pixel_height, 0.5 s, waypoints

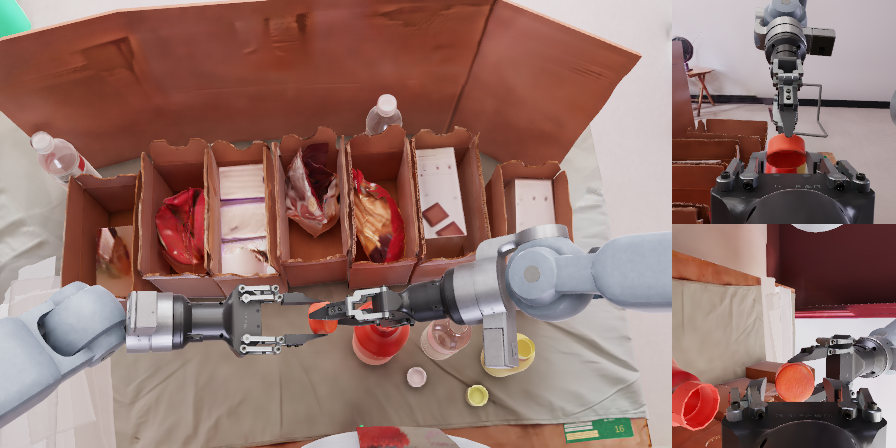R -11 842 141, -86 50 -6, -50 -87 -3, 62. L -24 847 141, 96 26 7, 7 0 -100, 43. Camera 1172, 0 95 31, 100 0 0

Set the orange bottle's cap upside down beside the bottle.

R346315343500500500502 L319319324500500500457
